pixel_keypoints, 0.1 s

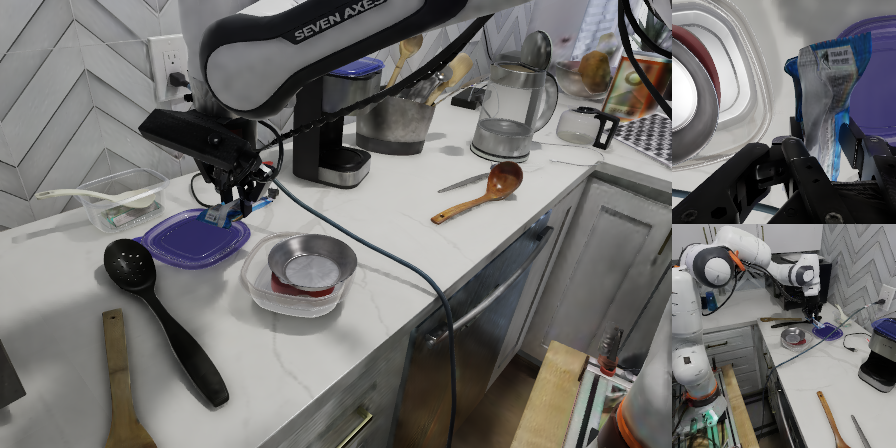R -156 -30 695, -8 75 65, -89 -35 29, 32. Camera 468, 6 -85 -53

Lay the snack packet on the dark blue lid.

R365369540381465550372459536
